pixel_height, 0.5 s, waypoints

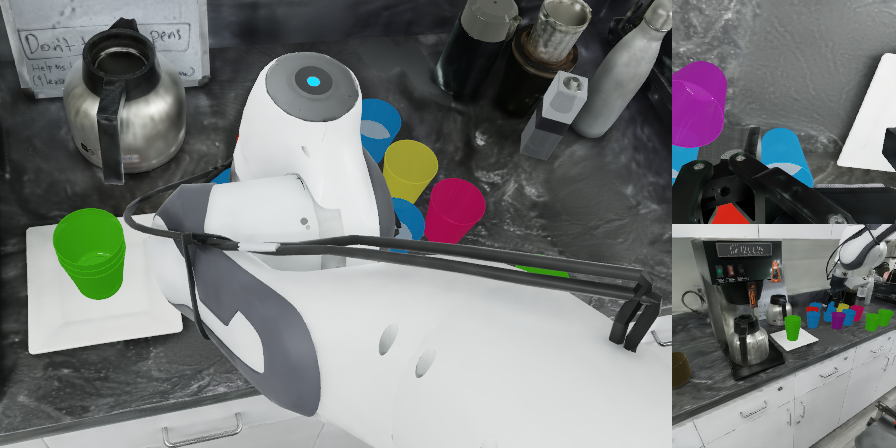R 12 705 418, -9 98 17, -92 -1 -40, 88. Camera 854, 13 83 54, 99 -15 0

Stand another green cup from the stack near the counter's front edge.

R092225152498503498500
